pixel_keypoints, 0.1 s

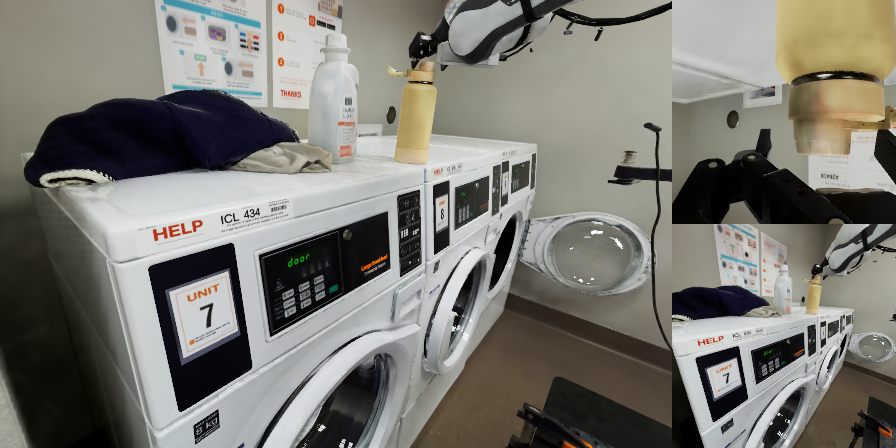R 239 -412 849, -17 14 98, -98 1 -18, 74. Camera 136, 6 -94 -34

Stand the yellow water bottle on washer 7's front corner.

R613214511604263509574260511
